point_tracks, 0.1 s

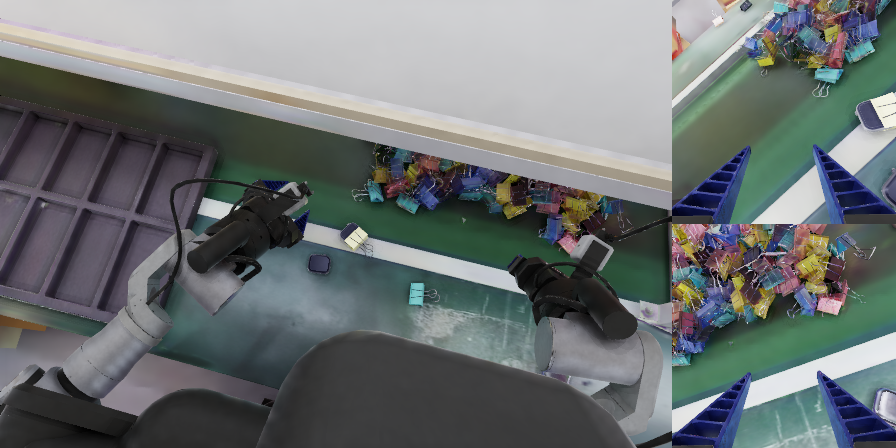R 363 79 789, 21 -32 92, 84 54 0, 71. L -79 -50 855, 46 -44 77, 59 80 10, 68. Camera 876, 0 -32 -95
0: (554.4, 300.0, 0.678)
1: (516.1, 254.4, 0.789)
2: (559.0, 281.7, 0.788)
10: (259.1, 225.3, 0.762)
11: (309.3, 216.5, 0.859)
12: (282.1, 180.1, 0.851)

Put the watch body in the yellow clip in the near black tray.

0: (562.0, 305.0, 0.671)
1: (523.8, 260.8, 0.784)
2: (563.9, 291.9, 0.783)
10: (266.3, 222.7, 0.756)
11: (313.0, 220.5, 0.859)
12: (291.4, 180.9, 0.848)
